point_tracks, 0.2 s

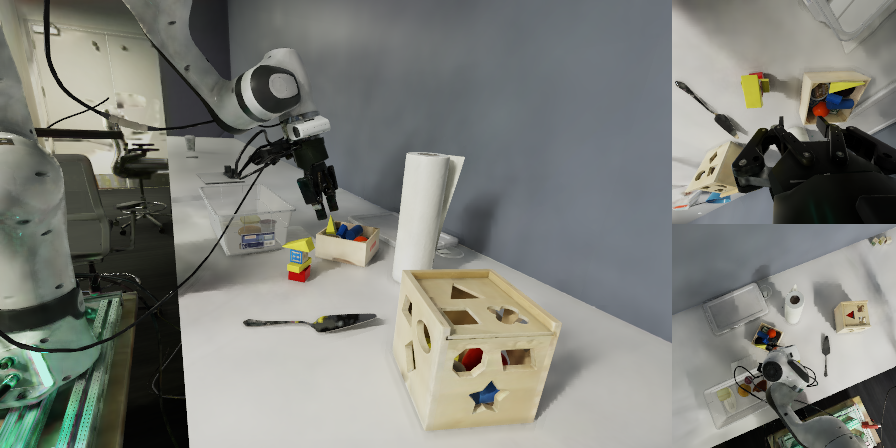R -18 -27 770, 29 93 23, 37 -33 87, 62. Camera 350, 5 -95 -31
0: (312.5, 161.3, 0.742)
1: (320.9, 217.8, 0.734)
2: (334.9, 207.0, 0.805)

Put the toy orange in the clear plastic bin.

0: (334.2, 166.5, 0.771)
1: (339.2, 221.3, 0.773)
2: (351.2, 209.5, 0.842)
